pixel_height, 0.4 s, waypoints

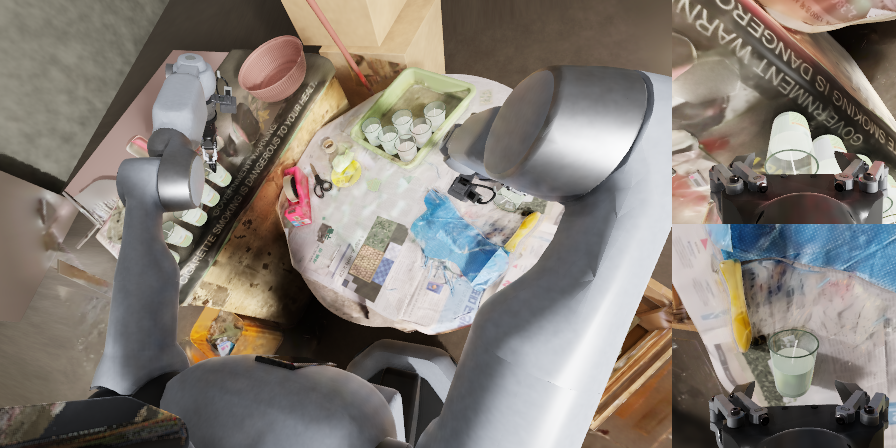R 174 768 414, 35 92 18, -69 12 72, 90. L -654 583 592, -52 85 -11, 20 0 -98, 89. Camera 868, -33 84 42, 93 37 0

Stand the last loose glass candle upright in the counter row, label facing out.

R513194032500501499500 L215161285500500500501
